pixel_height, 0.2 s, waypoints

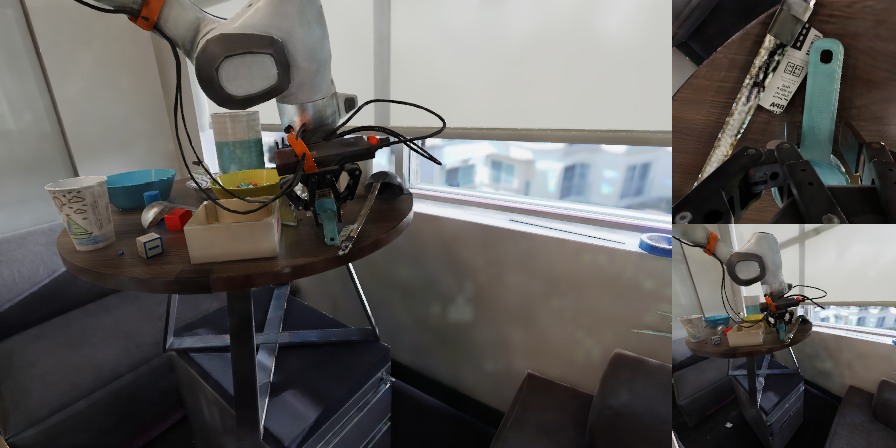R -25 213 594, 9 96 27, -98 13 -12, 37. Camera 240, -2 36 93, 100 5 0

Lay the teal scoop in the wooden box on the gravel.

R328217027500500501463
